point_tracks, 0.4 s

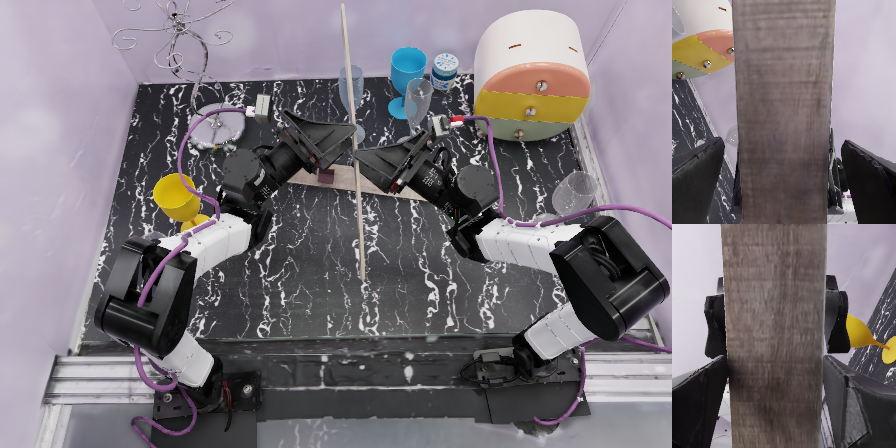R 44 -114 832, -80 -60 6, 1 10 100, 69. L 16 -154 837, 74 -67 7, 2 -9 -100, 89. Camera 962, -3 -47 -88
0: (418.6, 199.0, 0.824)
1: (363.1, 150.9, 0.787)
2: (360.8, 163.0, 0.876)
10: (293.7, 180.9, 0.828)
11: (346.6, 125.2, 0.783)
12: (344.2, 142.5, 0.891)

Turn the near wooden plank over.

0: (418.7, 199.3, 0.824)
1: (363.0, 152.5, 0.797)
2: (361.2, 162.2, 0.868)
10: (293.7, 180.7, 0.828)
11: (346.1, 128.3, 0.801)
12: (344.7, 139.4, 0.871)
